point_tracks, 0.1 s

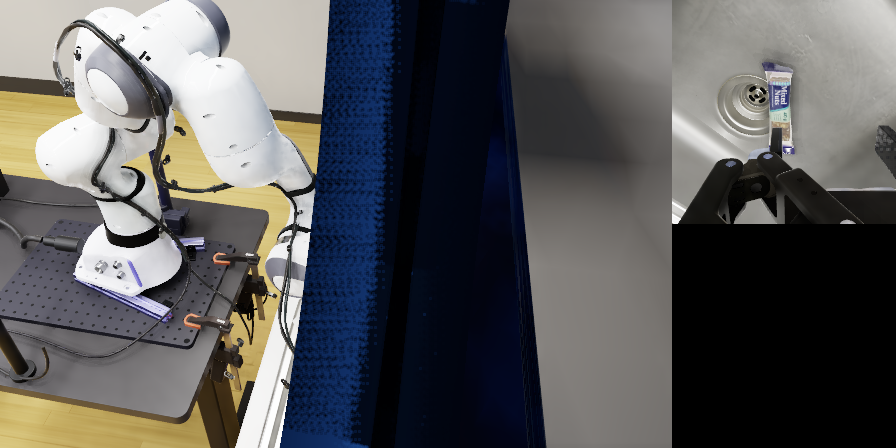R 72 269 1153, 21 74 64, -53 -47 71, 70. Camera 1223, 0 -74 -68
0: (362.2, 324.8, 1.076)
1: (387.6, 379.7, 1.121)
2: (360.6, 349.9, 1.185)

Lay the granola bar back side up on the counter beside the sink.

0: (373.5, 348.4, 1.083)
1: (402.1, 397.0, 1.135)
2: (373.8, 366.1, 1.197)
